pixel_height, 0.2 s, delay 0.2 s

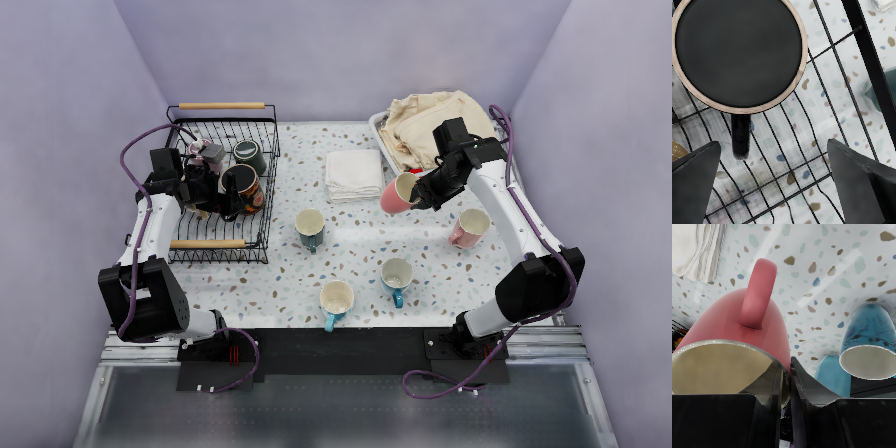R 177 753 473, -16 95 27, 53 31 -79, 7. L -294 806 522, 41 70 59, 90 -20 -38, 85. Camera 957, -1 87 49, 100 1 0

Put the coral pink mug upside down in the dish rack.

R404199228525484525493 L233196197494492474501
